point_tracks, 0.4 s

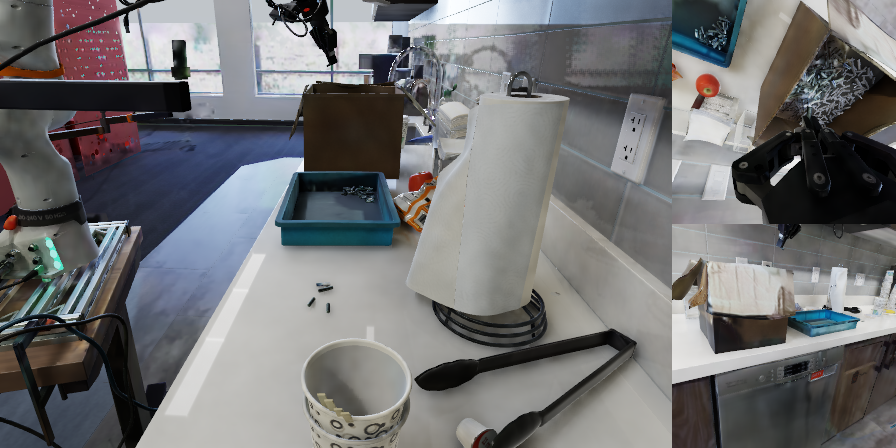R -11 -458 1157, 35 73 59, -43 -43 79, 5. Camera 380, 0 -92 -39
0: (316.0, 15.2, 1.086)
1: (334.1, 60.0, 1.147)
2: (330.3, 59.0, 1.167)

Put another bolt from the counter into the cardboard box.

0: (320.7, 13.1, 1.137)
1: (337.9, 55.4, 1.203)
2: (334.9, 54.4, 1.218)
